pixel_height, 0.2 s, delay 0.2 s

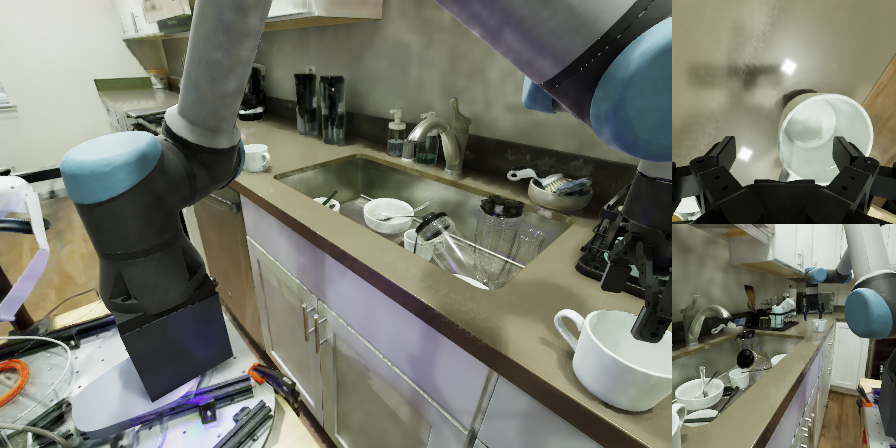R 333 267 274, -3 100 -9, -36 -9 -93, 85. Camera 348, -1 48 88, 100 1 0

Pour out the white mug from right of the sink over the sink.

R614325051500500500496
